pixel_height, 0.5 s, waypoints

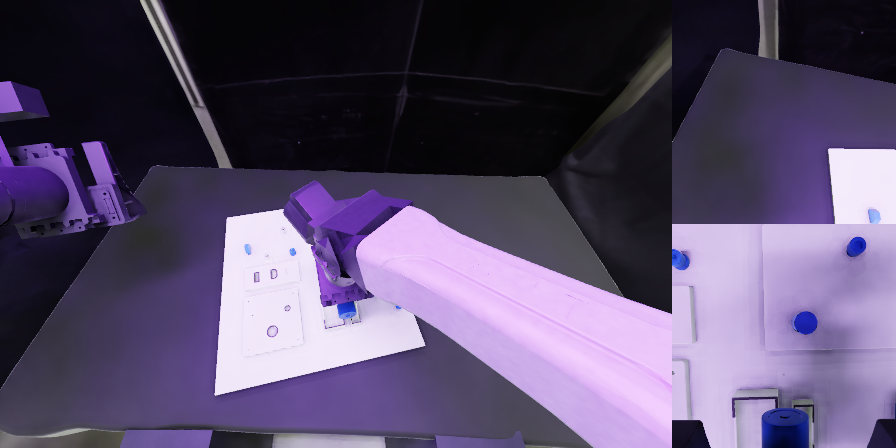R 17 436 138, -3 96 26, 98 -2 18, 29. L -335 292 219, -14 66 73, 98 -1 21, 73. Camera 510, 0 82 57, 100 0 0

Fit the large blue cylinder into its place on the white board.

R335303070498499501471 L114216218500500500500
